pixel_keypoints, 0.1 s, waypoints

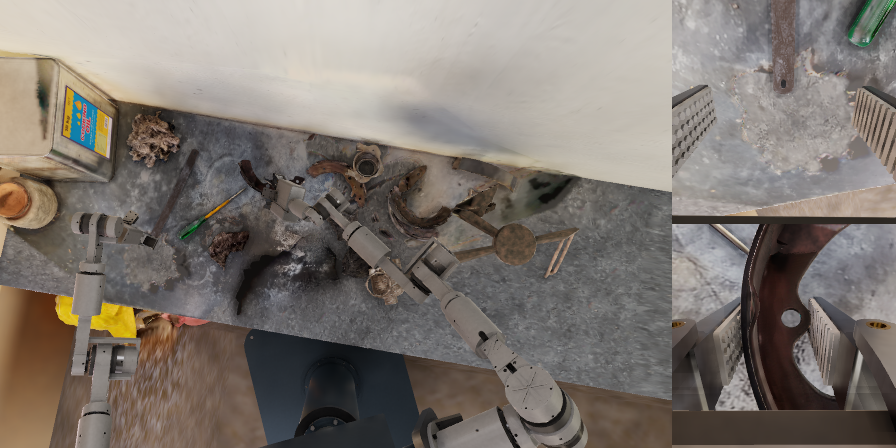R -198 -104 1450, -46 -27 85, 30 -94 -15, 34. L -545 28 1384, 0 9 100, 90 43 -4, 78. Camera 1488, -1 -10 -99

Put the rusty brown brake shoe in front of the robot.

R448461501432452500433443503 L287509500322527500289503500
